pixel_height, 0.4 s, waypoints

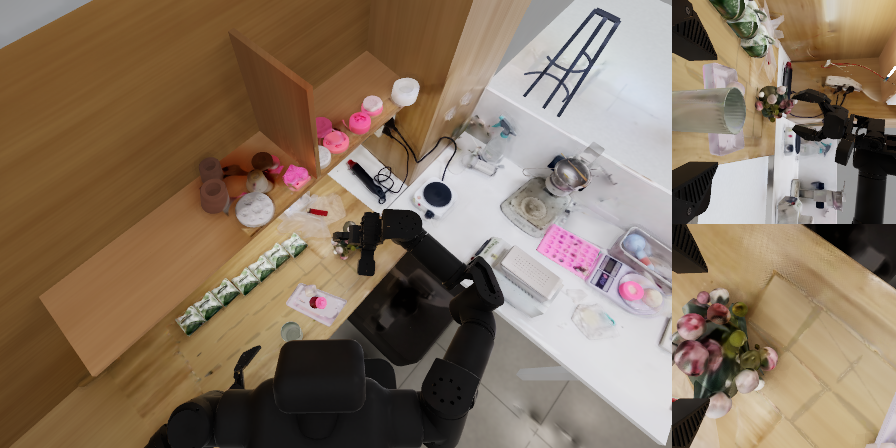R 60 1124 443, -8 96 26, -99 -9 4, 108. L -192 1104 71, 55 16 82, 83 0 -56, 92. Camera 1214, -1 91 41, 100 1 0

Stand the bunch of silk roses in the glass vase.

R351242049497500500500 L274355110500500500501
